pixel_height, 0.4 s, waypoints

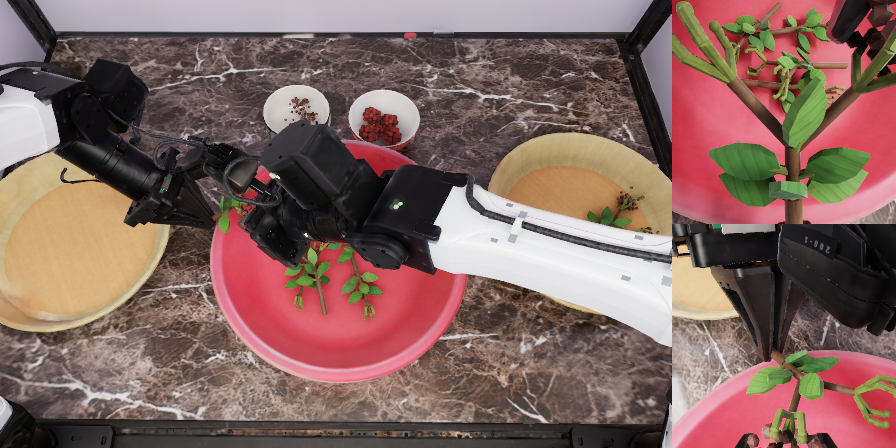R -104 536 271, -67 66 33, 44 0 90, 30. L -180 590 293, 68 70 -23, -2 -30 -95, 6. Camera 706, -1 90 44, 100 1 0

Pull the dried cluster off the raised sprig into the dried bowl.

R253212184500501500498 L205220115501501499494
